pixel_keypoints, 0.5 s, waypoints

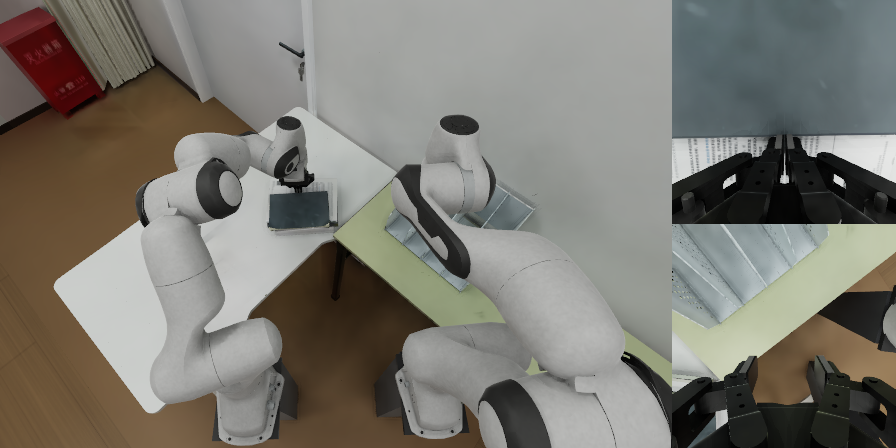R 222 -9 940, 0 52 85, 15 84 -52, 50. L -137 -127 1335, -1 50 87, -100 5 -3, 1. Camera 1154, 1 -50 -86

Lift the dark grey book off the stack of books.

R596453500582480498590510502 L461420498462451498465451498
